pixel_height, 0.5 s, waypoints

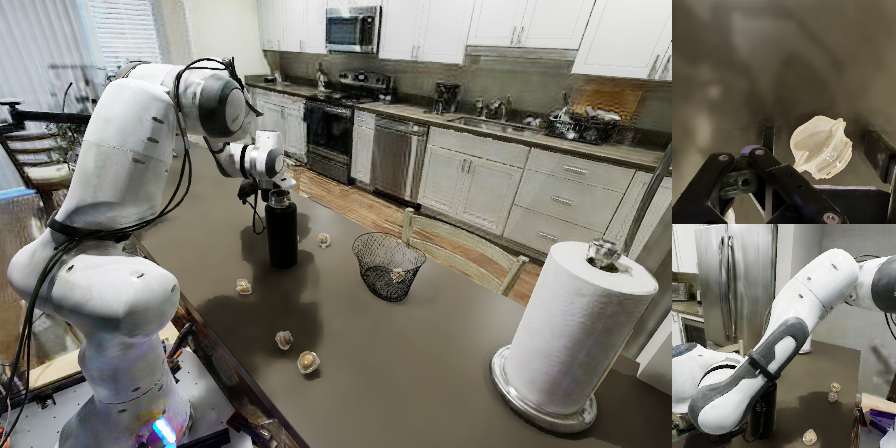R -199 585 1008, 0 100 0, -13 0 99, 71. Camera 594, 2 48 87, 100 -4 0

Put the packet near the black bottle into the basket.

R274228012500500500499
